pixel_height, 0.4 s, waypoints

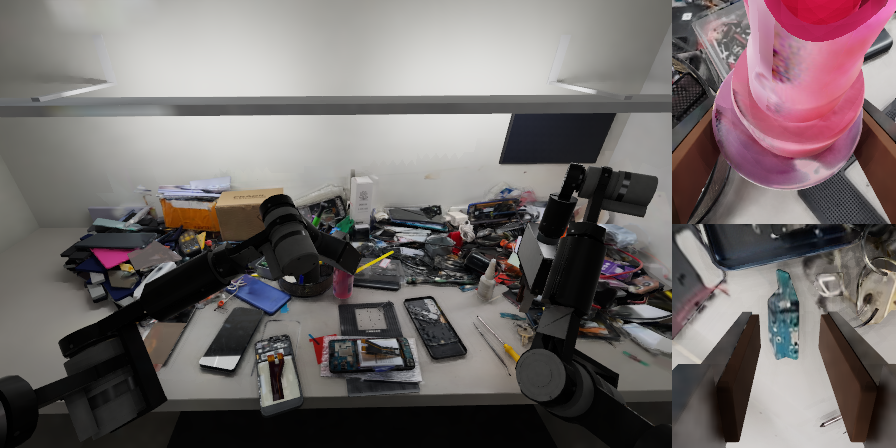R 415 506 526, 0 100 0, -28 0 -96, 24. L 17 458 598, 37 77 52, 81 0 -58, 47. Base. Camera 557, 0 50 87, 100 0 0

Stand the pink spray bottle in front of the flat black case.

R523302051500500500499 L343269088500500500495 B500500500
